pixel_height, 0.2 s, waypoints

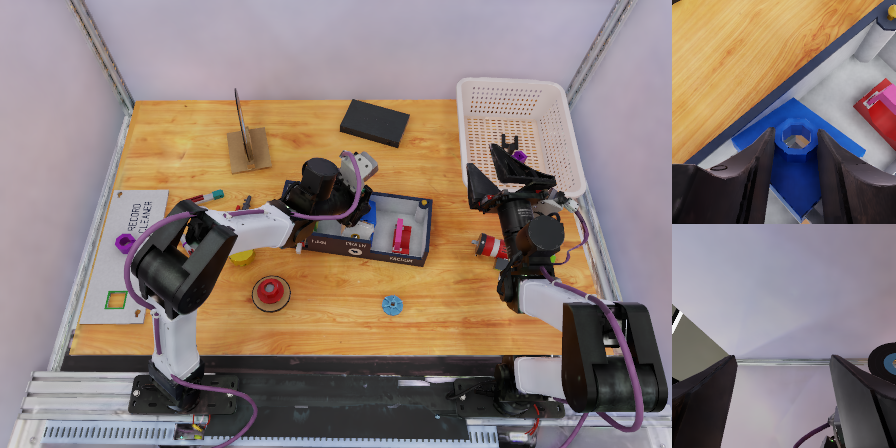R 275 704 538, -9 -18 98, -29 94 15, 71. L 57 880 559, 70 45 55, 63 -2 -78, 32. Camera 974, 0 87 50, 100 0 0

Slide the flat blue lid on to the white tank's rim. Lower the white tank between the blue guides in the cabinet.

R487160271500501500501 L366196124519505469468
